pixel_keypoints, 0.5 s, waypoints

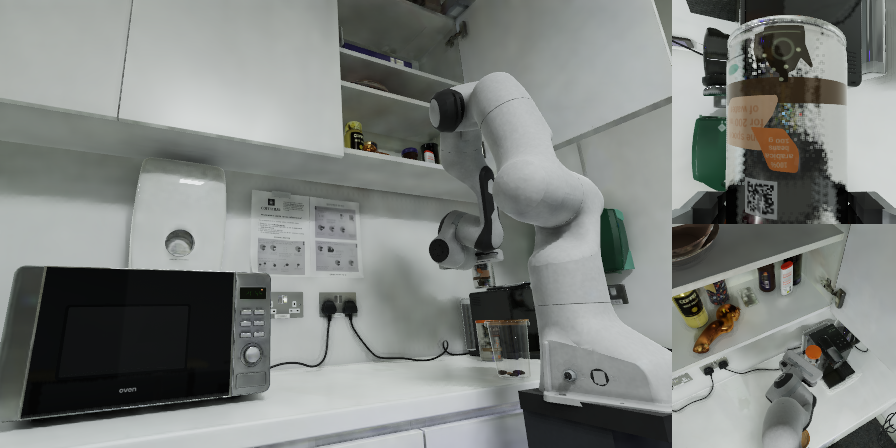R 502 130 1300, 69 18 70, -72 21 66, 68. Camera 145, -4 -97 26

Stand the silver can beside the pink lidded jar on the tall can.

R623579511652580507632585505
